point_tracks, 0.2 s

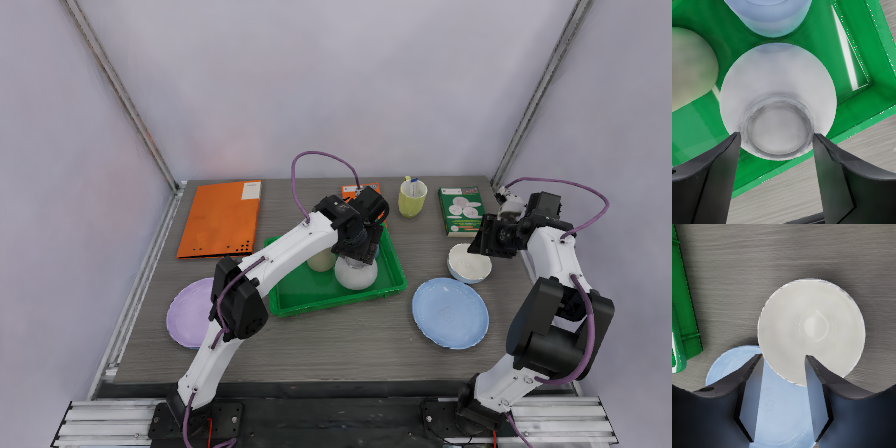R 372 65 889, -28 1 96, 95 14 27, 34. L 53 85 883, 20 25 95, 93 26 -26, 54. Camera 882, -2 -62 -78
0: (513.1, 252.0, 0.773)
1: (468.9, 247.4, 0.881)
2: (486.1, 249.9, 0.896)
10: (348.8, 248.3, 0.769)
11: (369.8, 260.6, 0.873)
12: (343.1, 252.5, 0.893)

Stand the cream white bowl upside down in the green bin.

0: (521.7, 254.0, 0.785)
1: (482.9, 246.9, 0.901)
2: (501.9, 248.4, 0.907)
10: (345.1, 252.7, 0.792)
11: (356.3, 263.2, 0.903)
12: (344.3, 259.6, 0.910)
